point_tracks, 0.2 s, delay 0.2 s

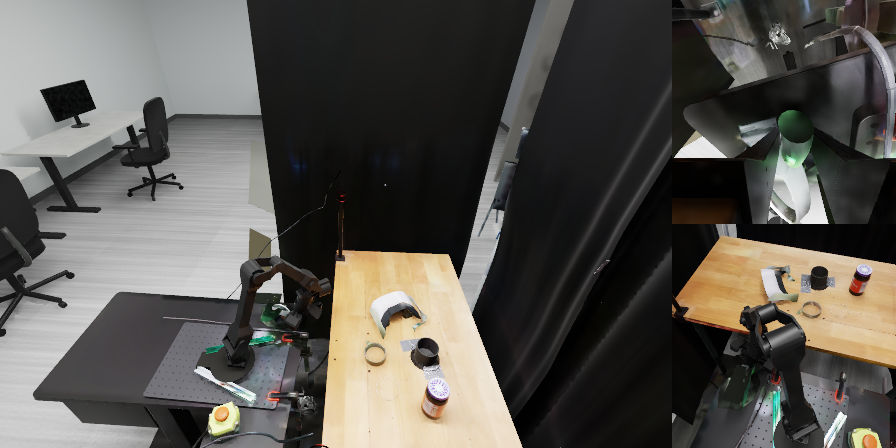R -170 393 1319, -32 71 63, -36 52 -77, 22. Camera 1076, 0 -83 -56
0: (302.6, 302.0, 1.244)
1: (297.7, 314.3, 1.335)
2: (293.1, 321.8, 1.303)

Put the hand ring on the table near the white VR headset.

0: (306.6, 295.8, 1.224)
1: (300.0, 310.6, 1.307)
2: (297.8, 314.2, 1.292)
